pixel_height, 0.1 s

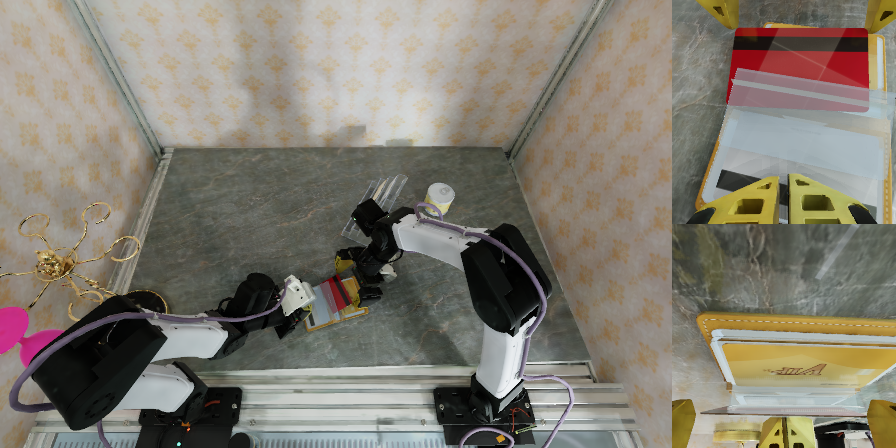R 41 794 355, -48 85 -22, 39 -1 -92, 84. L -52 809 313, 69 60 40, 50 2 -87, 0. Camera 829, 2 83 56, 100 -2 0

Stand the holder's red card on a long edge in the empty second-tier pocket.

R355283048500500501494 L306310008495497504500
